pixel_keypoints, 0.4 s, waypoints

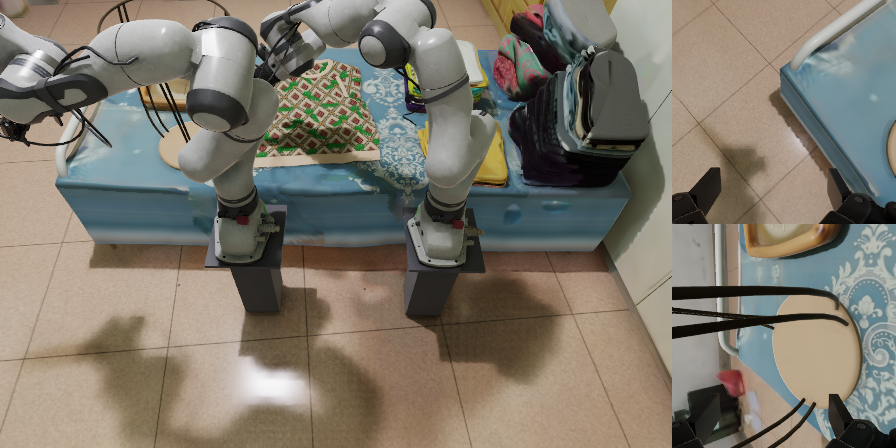R -336 -420 1493, -82 41 39, 55 44 71, 88. L -747 -231 1145, -25 41 88, 61 -64 47, 88. Camera 1162, 0 -59 -81

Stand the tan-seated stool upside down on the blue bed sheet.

R427283500389297502410325497 L193321500229349500190383500
